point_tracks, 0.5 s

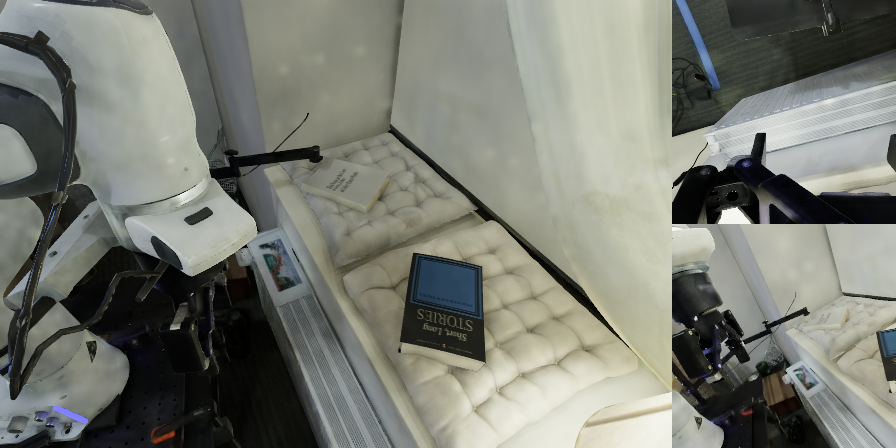R -142 135 422, 5 79 61, -10 -61 79, 85. Camera 688, 0 -71 -70
0: (184.8, 265.2, 0.349)
1: (208.0, 379.7, 0.381)
2: (222.9, 303.1, 0.464)

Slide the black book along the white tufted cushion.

0: (224.0, 210.5, 0.380)
1: (254.8, 316.1, 0.419)
2: (255.0, 253.7, 0.499)
